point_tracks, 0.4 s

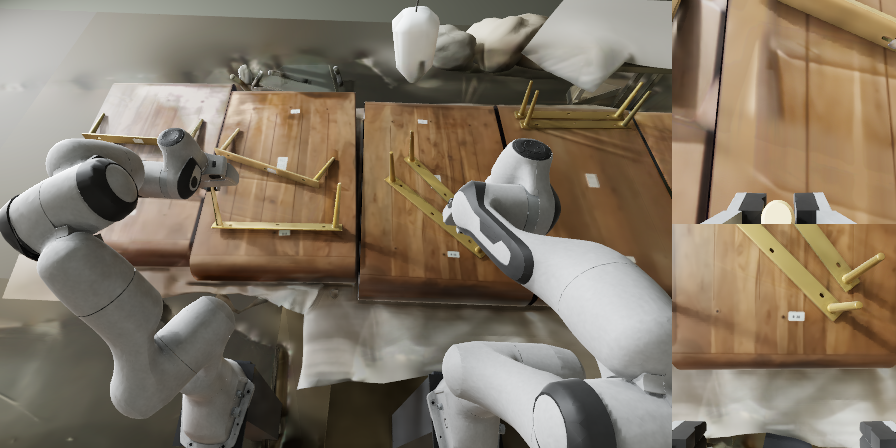R 348 14 949, -2 54 84, 100 6 -1, 78. L -395 -115 1259, 9 38 92, 100 -5 -7, 14. Camera 1112, 0 -54 -84
0: (498.5, 200.9, 0.848)
1: (459.7, 228.7, 0.950)
2: (500.3, 231.2, 0.949)
10: (197.3, 169.0, 1.149)
11: (217.9, 187.8, 1.258)
12: (207.6, 188.4, 1.261)

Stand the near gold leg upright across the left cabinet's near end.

10: (193.1, 176.1, 1.121)
11: (213.3, 193.1, 1.233)
12: (207.2, 193.4, 1.235)
